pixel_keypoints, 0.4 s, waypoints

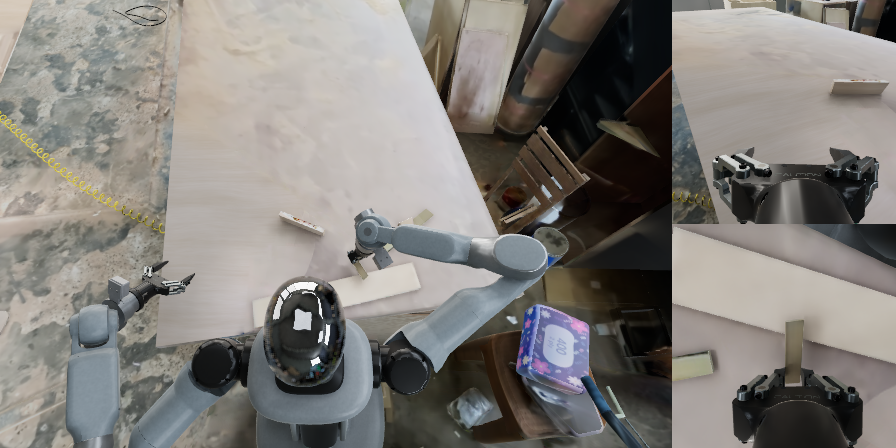R 68 126 1221, -13 36 92, -86 42 -28, 22. L -484 137 1114, 35 -37 86, 91 36 -21, 101. Camera 1996, 1 -46 -89

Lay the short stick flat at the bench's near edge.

R578554485570557488563561494
